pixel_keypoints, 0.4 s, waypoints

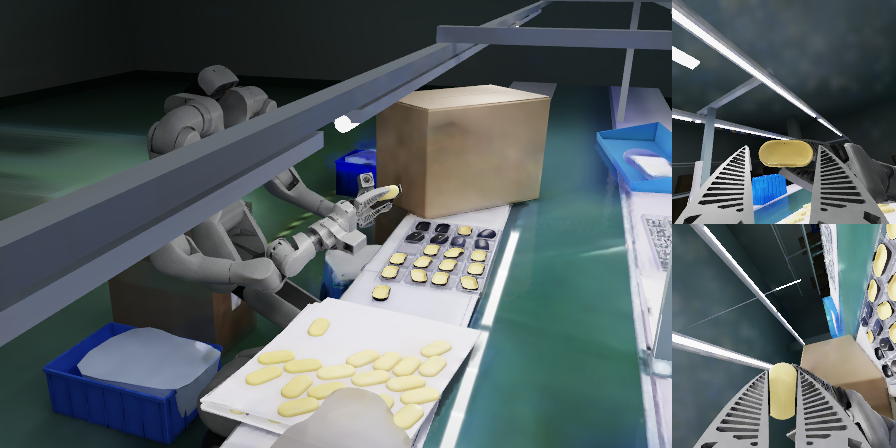R 130 -72 1826, 76 -47 45, 3 72 70, 35. L 130 -88 1872, 14 -16 -98, -97 19 -17, 87. Camera 803, 0 -94 -34

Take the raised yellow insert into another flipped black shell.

R515491500548451502547469498 L539466486527459485567448486
